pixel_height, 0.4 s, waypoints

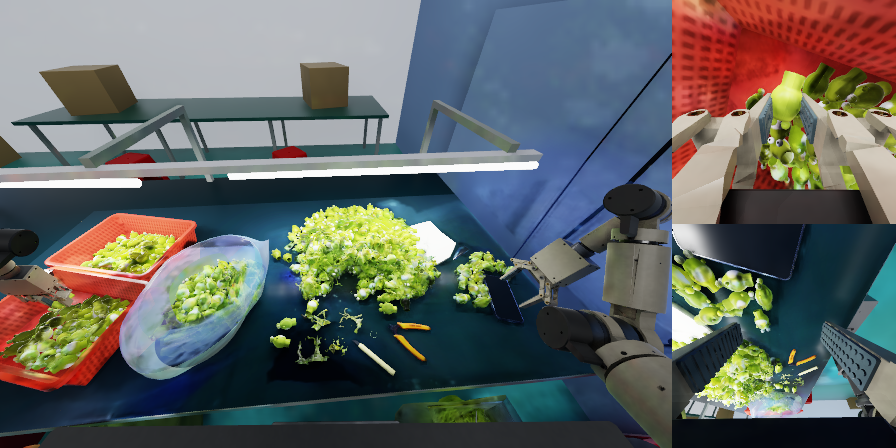R 492 548 333, -38 93 -1, 3 0 -100, 76. L -831 609 338, -23 97 11, 96 21 19, 26. Base. Head 0 41. Camera 679, 0 66 75, 100 0 0

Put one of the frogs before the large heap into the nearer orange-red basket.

R512293131 L060302070500500500517 B500500500
